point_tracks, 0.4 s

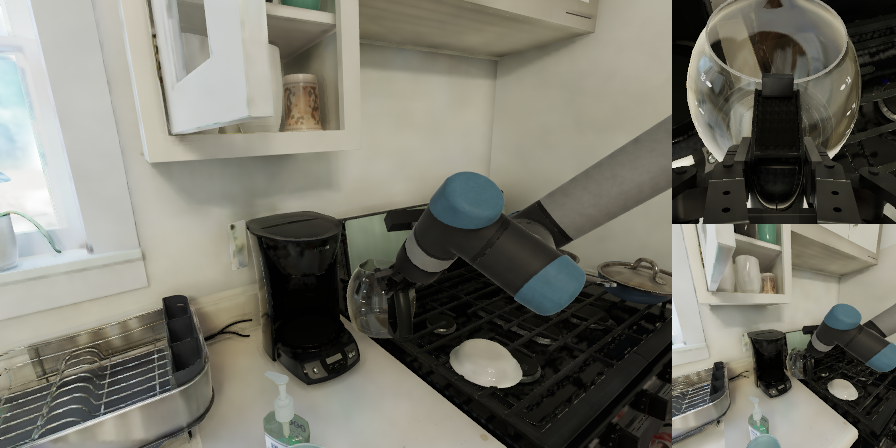R 120 125 634, -15 54 83, 97 -8 22, 27. Camera 485, -4 -97 -24
0: (420.1, 260.4, 0.535)
1: (386.6, 289.7, 0.629)
2: (408.9, 286.8, 0.639)

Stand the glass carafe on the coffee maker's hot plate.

0: (415.1, 292.4, 0.468)
1: (371.0, 319.6, 0.554)
2: (380.1, 315.8, 0.565)
